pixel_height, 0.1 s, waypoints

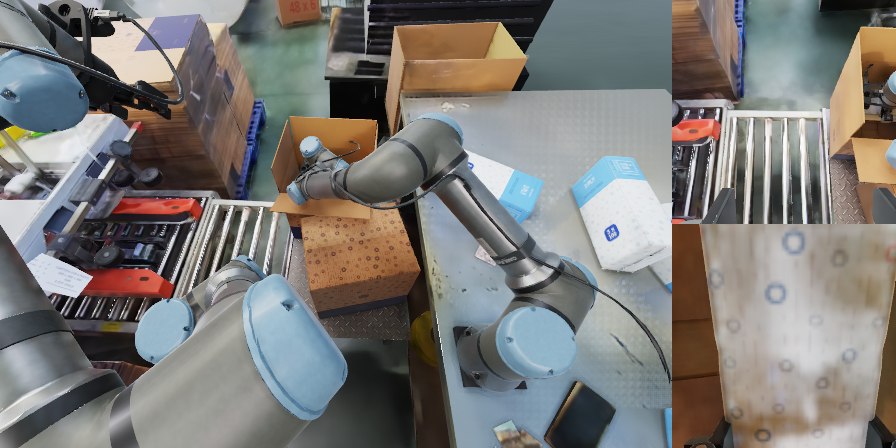R -47 948 795, 20 96 20, 11 -23 97, 77. L -396 342 493, 2 86 50, 100 1 -4, 87. Camera 1102, -3 84 54, 100 4 0

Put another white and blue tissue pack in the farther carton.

R333188157500500500511 L148115760500500500501
